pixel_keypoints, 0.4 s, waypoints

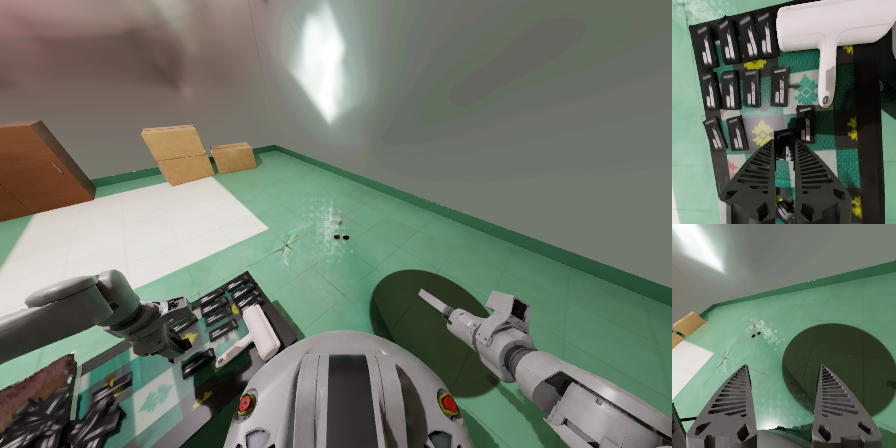R 307 234 545, 2 4 100, 86 51 -3, 119. L -493 385 587, -7 75 66, 61 56 -56, 33. Base. Camera 733, 0 -81 -59

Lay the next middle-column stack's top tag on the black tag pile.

R634650500 L322689465346719467343699462 B500500500
